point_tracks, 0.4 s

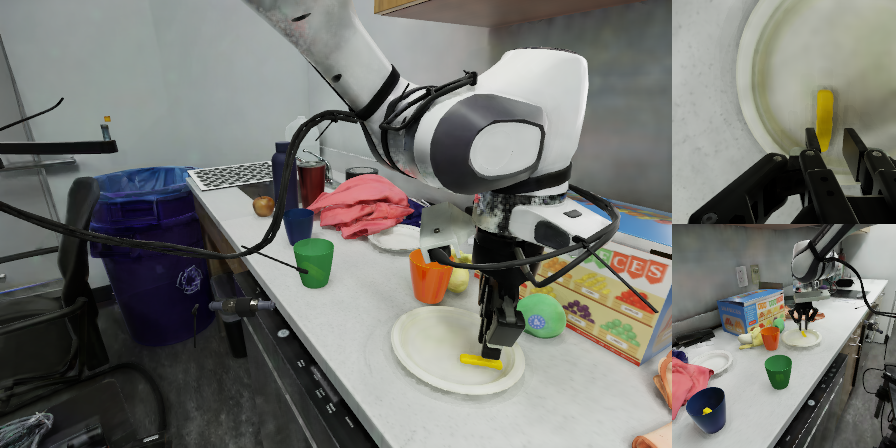R 205 158 453, 2 93 37, 25 -37 90, 24. Camera 357, -1 -93 -37
0: (504.6, 263.2, 0.408)
1: (492.1, 354.5, 0.433)
2: (486.8, 332.0, 0.472)

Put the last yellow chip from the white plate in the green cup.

0: (497.8, 274.9, 0.415)
1: (485.8, 364.2, 0.439)
2: (481.1, 341.0, 0.479)
